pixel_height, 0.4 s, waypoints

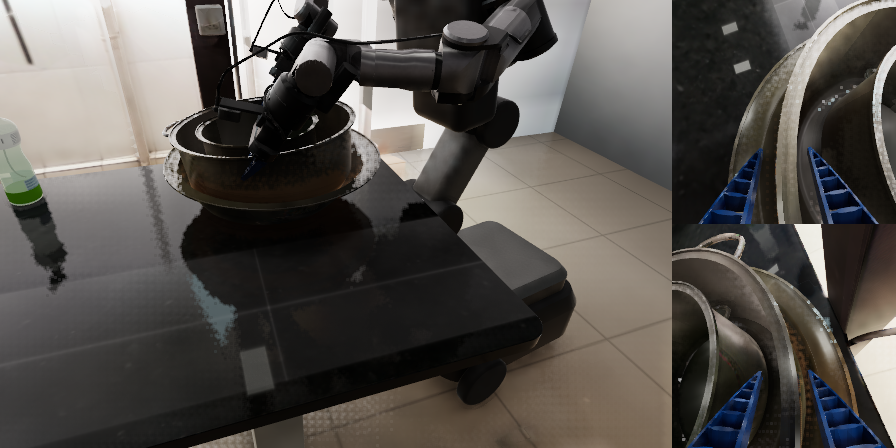R -207 424 1308, -55 78 -30, -7 32 95, 44. L -186 423 869, -58 80 13, -2 -17 98, 44. Camera 613, 0 54 84, 100 -1 0

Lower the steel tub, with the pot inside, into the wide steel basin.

R272091224500500500501 L256155224500500500501
